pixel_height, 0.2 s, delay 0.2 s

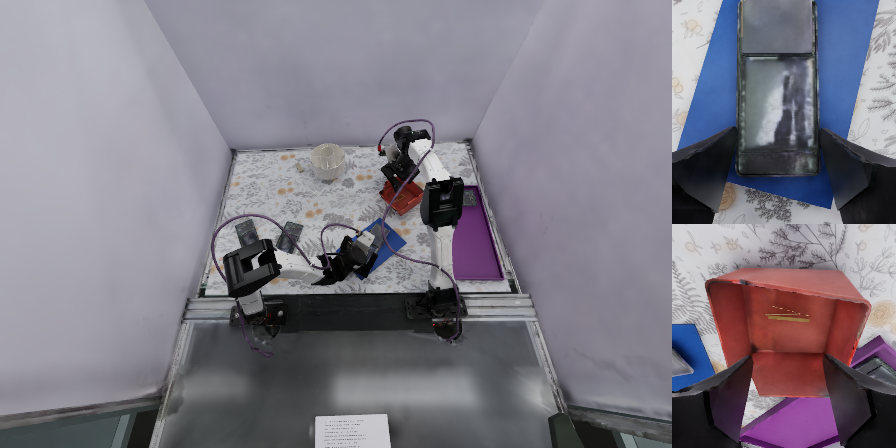R 207 860 643, -13 98 15, 78 1 62, 64. L 36 927 371, 48 59 65, 80 0 -60, 76. Camera 952, -5 87 48, 100 6 0

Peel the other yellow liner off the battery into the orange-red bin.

R401183112499500500499 L361258021499500501481
